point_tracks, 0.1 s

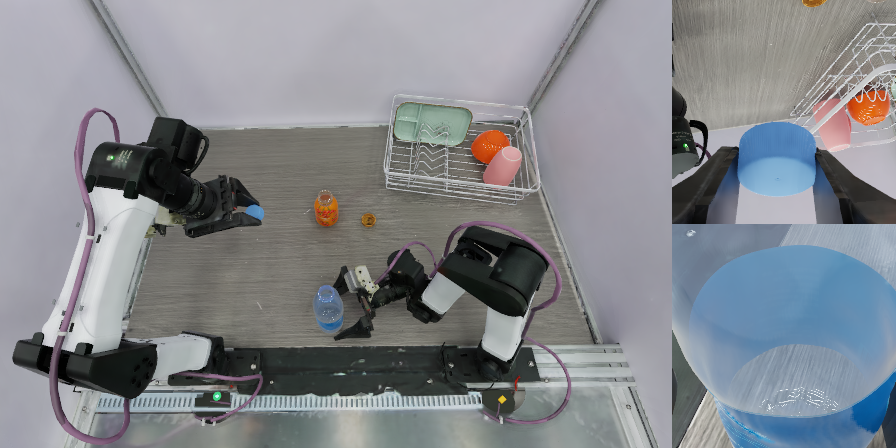R -7 209 787, -93 35 -6, -33 -79 51, 87. L -161 -20 655, 30 25 92, -16 -94 31, 31. Camera 852, -2 -50 -87
0: (382.3, 297.5, 0.794)
1: (341.0, 339.7, 0.759)
2: (325.5, 295.7, 0.814)
10: (209.2, 192.0, 0.545)
11: (248.7, 201.1, 0.663)
12: (251.1, 226.1, 0.647)

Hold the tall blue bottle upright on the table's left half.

0: (379.7, 295.0, 0.798)
1: (337.5, 335.7, 0.764)
2: (323.3, 291.6, 0.818)
10: (209.2, 192.1, 0.545)
11: (249.0, 203.6, 0.661)
12: (250.9, 223.5, 0.649)
